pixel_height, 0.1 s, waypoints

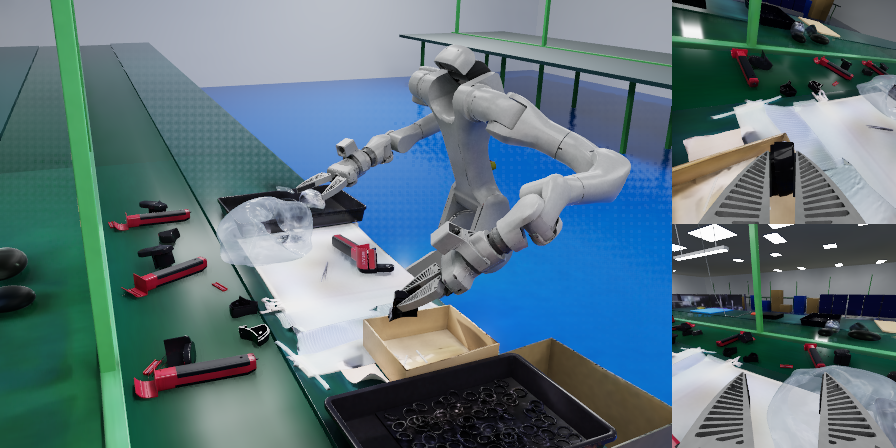R -72 621 1978, -67 23 -71, -73 1 69, 96. L 150 665 1341, -71 65 26, 10 -27 96, 29. Camera 803, 0 34 94, 100 0 0

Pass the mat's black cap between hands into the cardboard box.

R310190184504508496502 L417321114486497493479
